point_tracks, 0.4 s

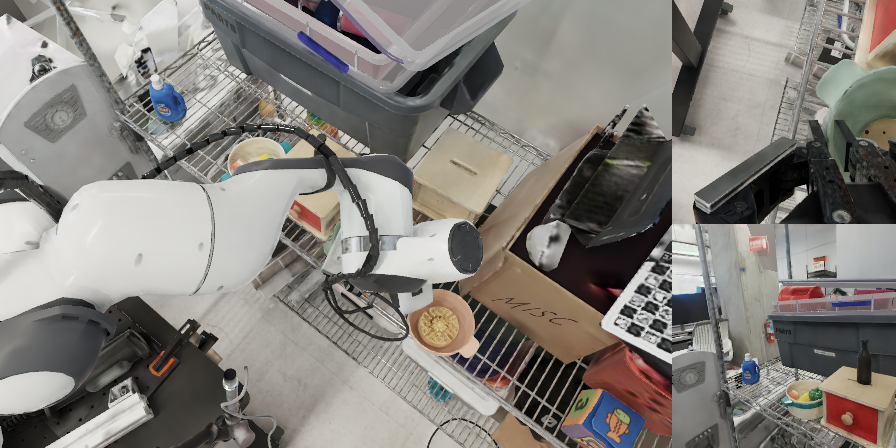R 23 76 911, -42 13 90, 40 -86 32, 15. Camera 891, -1 -46 -89
0: (379.5, 259.2, 0.804)
1: (344.4, 271.6, 0.906)
2: (351.6, 255.5, 0.917)

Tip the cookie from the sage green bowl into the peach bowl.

0: (379.2, 259.2, 0.803)
1: (345.6, 268.3, 0.908)
2: (349.7, 259.1, 0.914)
